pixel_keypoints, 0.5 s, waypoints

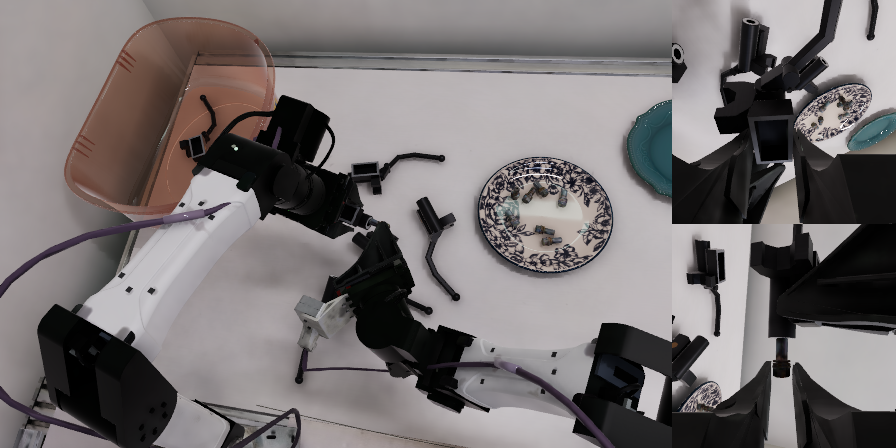R 63 18 762, -32 -73 61, -28 -54 -79, 15. L 17 -16 774, 30 12 95, 39 -92 -1, 28. Camera 876, -16 -41 -90

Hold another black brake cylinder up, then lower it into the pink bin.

R573623502540528494537517510 L484465499516476498510495498
